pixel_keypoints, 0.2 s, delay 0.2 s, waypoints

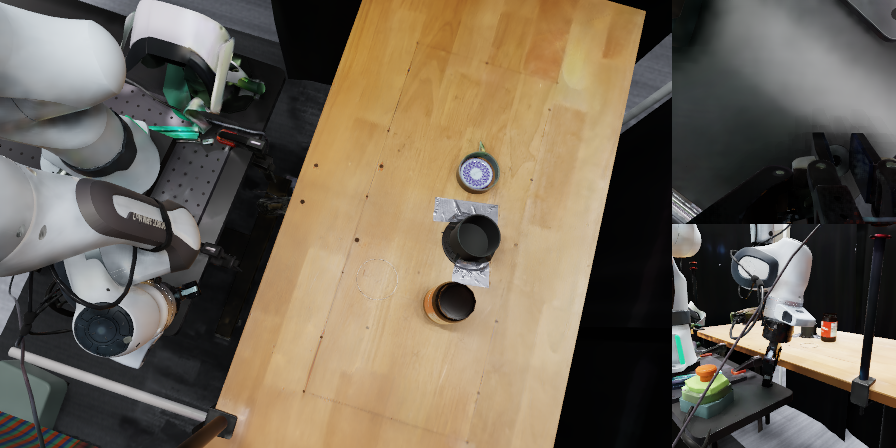R -308 136 945, -8 3 100, 94 -34 8, 18. Camera 949, 0 -22 -98

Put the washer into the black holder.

R342614420353604431363599429
